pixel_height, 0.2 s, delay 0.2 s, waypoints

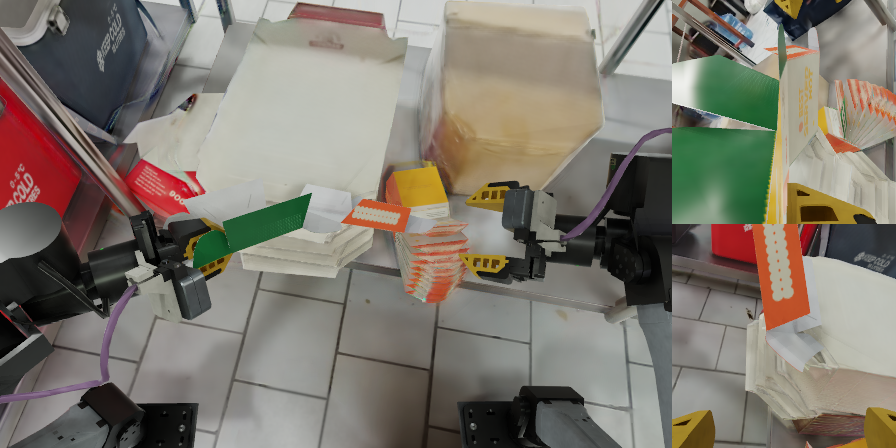R 165 528 243, -90 33 27, 18 -27 94, 60. L -124 477 207, 88 24 41, 13 71 -69, 2. Camera 875, 0 90 43, 100 0 0

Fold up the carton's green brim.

R474229356517499495505 L227235399488494486498
